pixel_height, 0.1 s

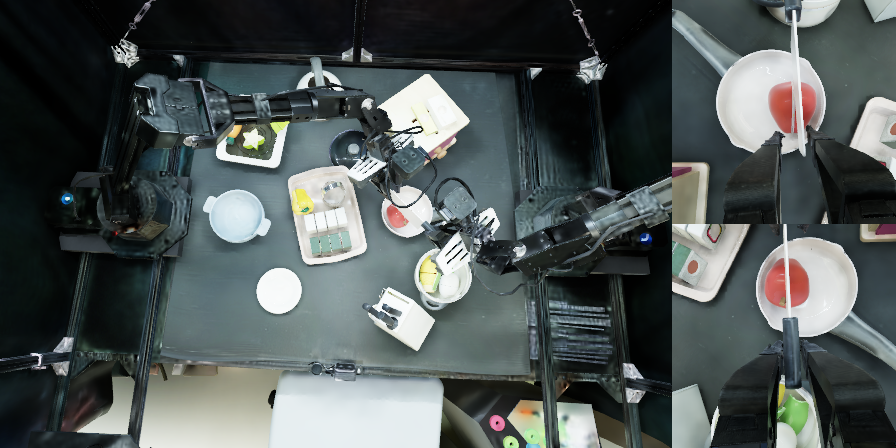R 197 782 164, -44 81 38, 75 11 65, 11. L 119 803 255, 36 76 -54, -75 -11 -65, 16. Camera 888, 0 97 23, 100 0 0

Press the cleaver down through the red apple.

R432232102500500500489 L392193081500500500499
